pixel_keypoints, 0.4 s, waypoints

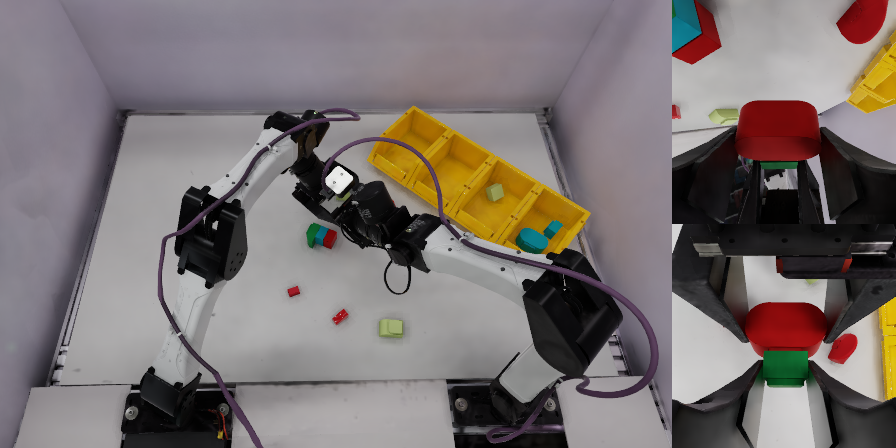R 47 -9 964, -38 -27 88, 68 -73 7, 31. L 25 -28 992, 48 53 70, 69 -72 7, 63. Camera 952, 1 -51 -86

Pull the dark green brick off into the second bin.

R595484507563474513569463510 L481429505514467509501489511
